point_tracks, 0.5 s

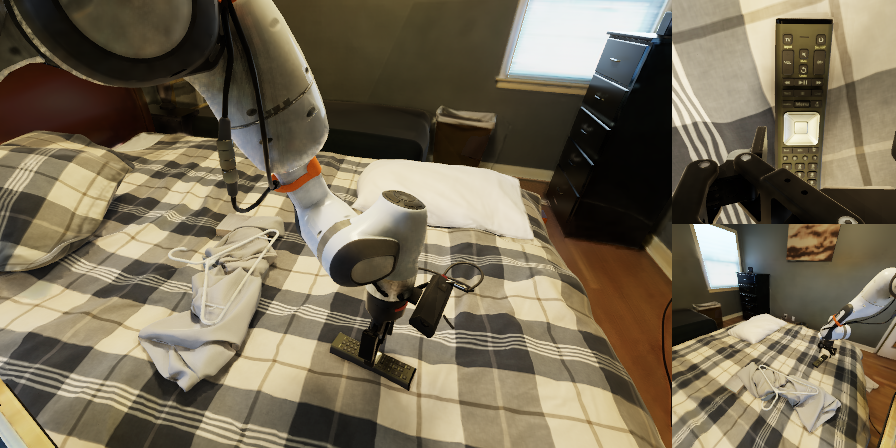R 87 254 709, -5 86 51, -49 43 -76, 88. Camera 660, 4 -84 -53
0: (385.5, 305.3, 0.647)
1: (388.5, 331.3, 0.749)
2: (367.3, 368.3, 0.668)

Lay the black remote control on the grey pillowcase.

0: (388.1, 304.7, 0.651)
1: (390.6, 329.2, 0.755)
2: (369.9, 366.5, 0.675)
